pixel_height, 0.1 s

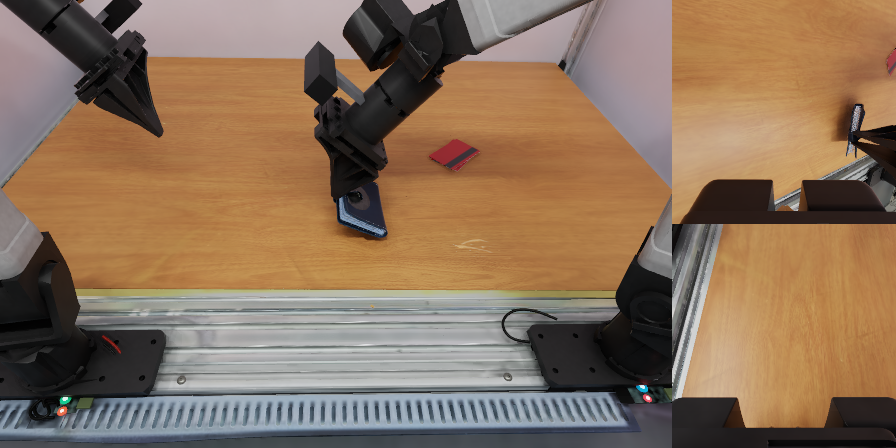R 12 365 429, -66 75 -4, -5 2 100, 18. L -228 283 445, 57 82 4, 82 -57 7, 0. Camera 425, 2 71 70, 100 -2 0

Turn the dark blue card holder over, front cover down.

R342177084498496519494 L154128142500500500501
